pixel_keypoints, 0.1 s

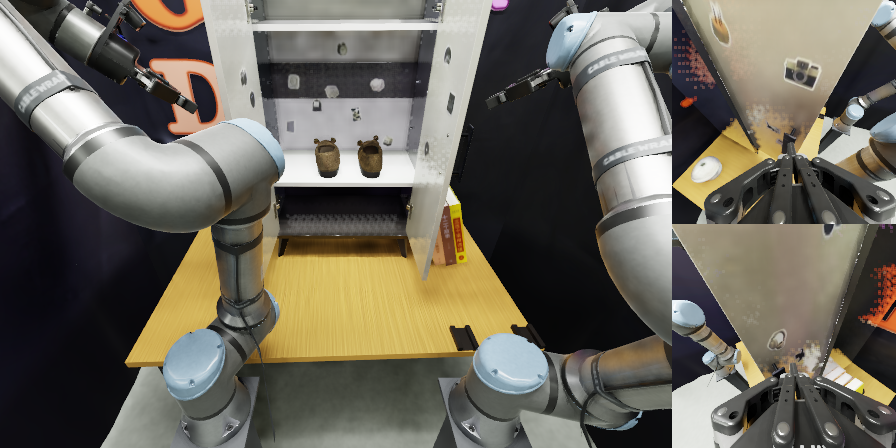R 338 -263 661, -72 26 64, 51 -42 75, 0. L -308 -249 651, 69 39 61, 43 46 -78, 1. Camera 791, 0 -82 -57

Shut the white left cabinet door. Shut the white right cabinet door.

R718263507652309505652308498 L298261517361314514360313506
